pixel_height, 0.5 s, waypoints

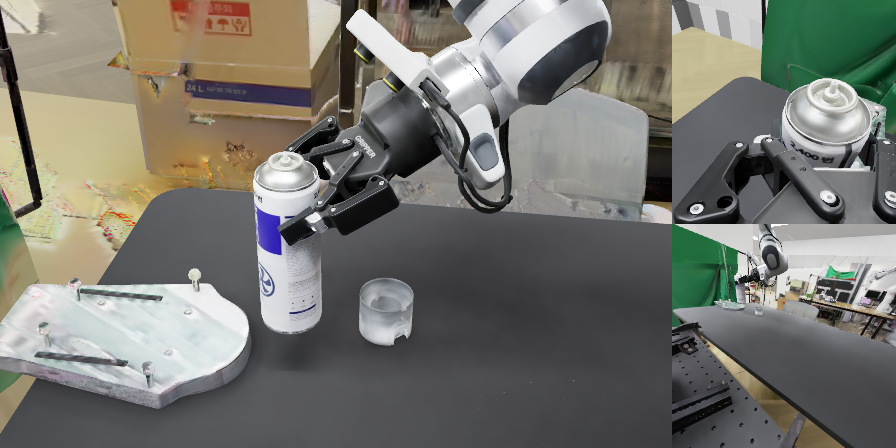R -54 414 672, -84 44 -32, -37 -3 93, 61. Camera 617, 0 54 84, 100 0 0

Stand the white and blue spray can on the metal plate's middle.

R278207211496499501460
